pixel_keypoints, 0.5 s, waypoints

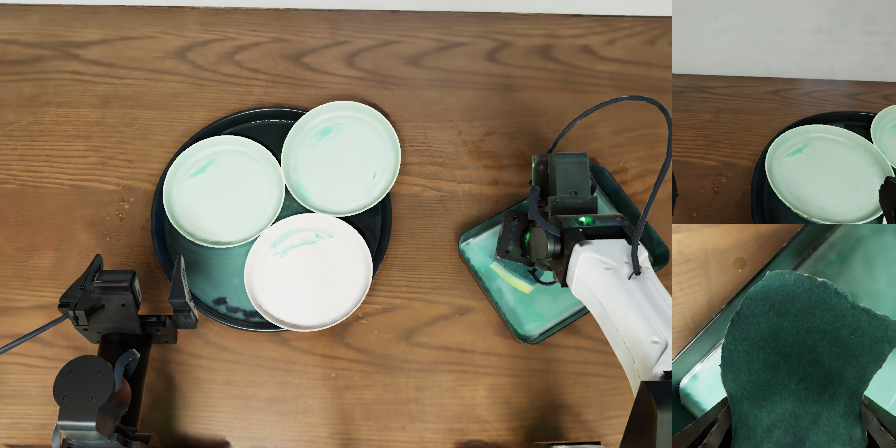R 268 25 875, 8 3 100, 97 21 -9, 53. L -238 49 754, 1 -88 48, 100 0 -1, 95. Camera 901, 1 -35 -94

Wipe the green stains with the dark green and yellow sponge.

R663520471630516473654518479 L288706500
